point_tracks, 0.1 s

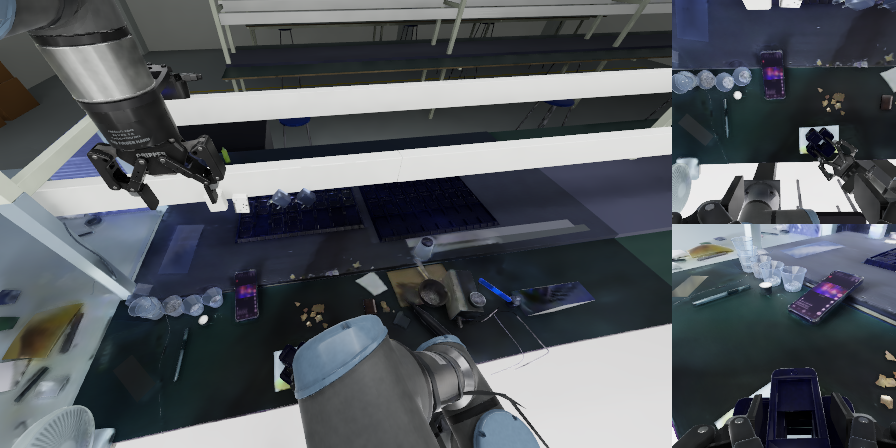R -106 371 670, -73 3 68, 51 -63 58, 59. L -239 -33 392, 0 68 73, 99 -11 11, 88. Camera 786, 0 -67 -74
0: (328.5, 376.9, 0.589)
1: (288.2, 374.1, 0.647)
2: (305.6, 346.5, 0.693)
10: (143.3, 132.0, 0.304)
11: (221.3, 200.2, 0.398)
12: (150.5, 207.1, 0.386)

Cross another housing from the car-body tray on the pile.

0: (328.3, 377.0, 0.587)
1: (288.1, 373.6, 0.646)
2: (305.5, 346.4, 0.691)
10: (143.3, 132.0, 0.304)
11: (221.3, 200.1, 0.398)
12: (150.5, 207.2, 0.386)
